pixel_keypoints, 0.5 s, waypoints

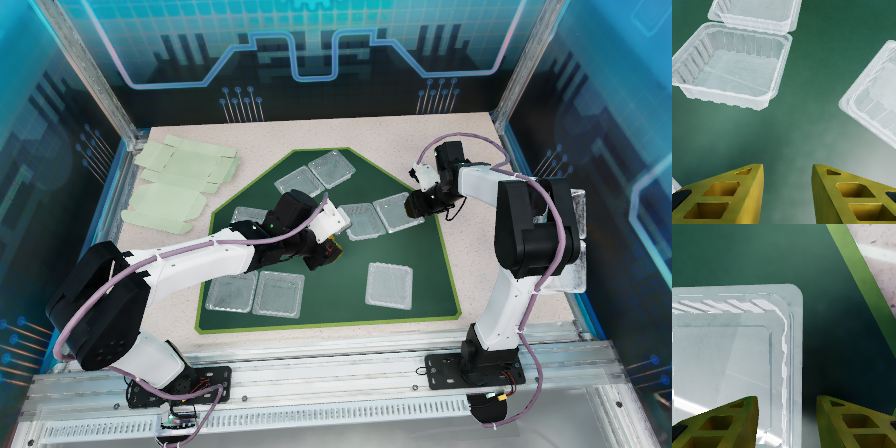R 212 -39 966, -29 24 93, 91 -23 34, 29. L -7 45 822, 60 8 80, 52 72 -46, 25. Camera 824, 0 -53 -85

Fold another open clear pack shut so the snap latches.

R602461514568483512585476514 L461527499503543498491518502
